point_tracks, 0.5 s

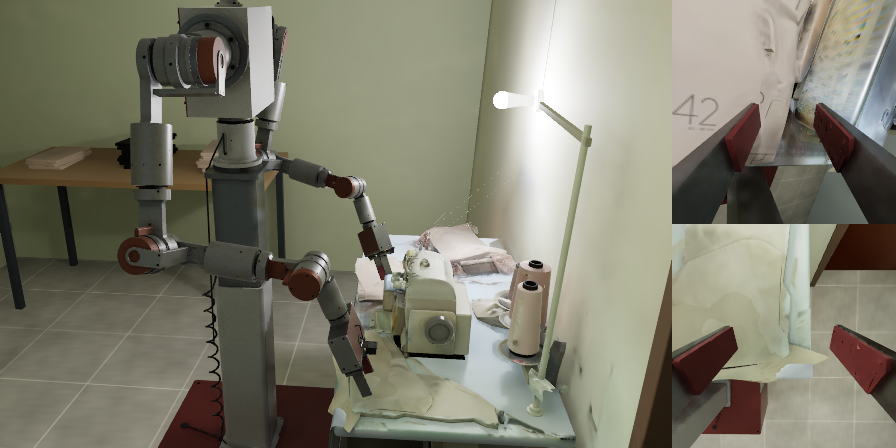R 68 349 1395, 38 88 29, -9 35 -93, 80. L 158 162 1969, 31 95 -9, 26 -18 -95, 46. Base. Camera 903, 0 -94 -34
0: (346.4, 335.0, 1.361)
1: (367.3, 366.7, 1.442)
2: (365.2, 392.5, 1.348)
10: (374.0, 239.1, 1.980)
11: (389.5, 274.0, 1.938)
12: (382.5, 276.0, 2.000)
base: (0.000, 0.000, 0.000)

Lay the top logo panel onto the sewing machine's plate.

0: (345.6, 338.9, 1.362)
1: (366.5, 370.6, 1.443)
2: (364.3, 396.4, 1.350)
10: (373.6, 242.0, 1.980)
11: (388.9, 276.9, 1.938)
12: (382.1, 278.8, 1.999)
